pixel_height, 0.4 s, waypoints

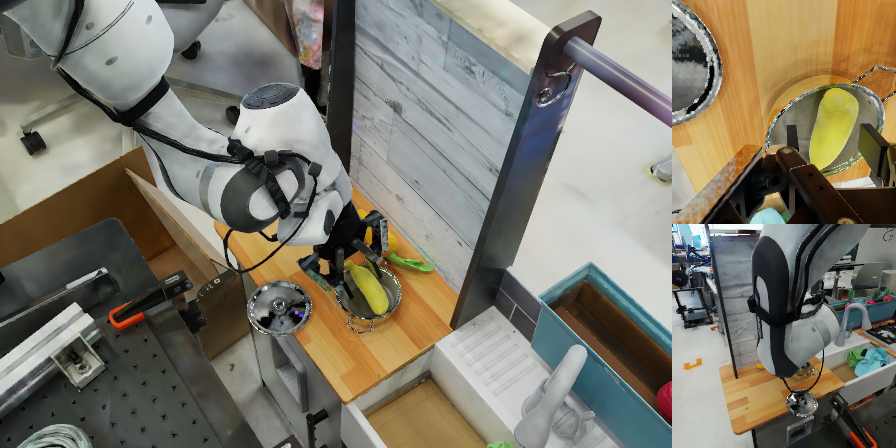R 37 837 555, 33 93 -14, 82 -21 53, 46. Camera 884, 0 78 62, 100 0 0

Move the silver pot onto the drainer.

R350267082497496503501
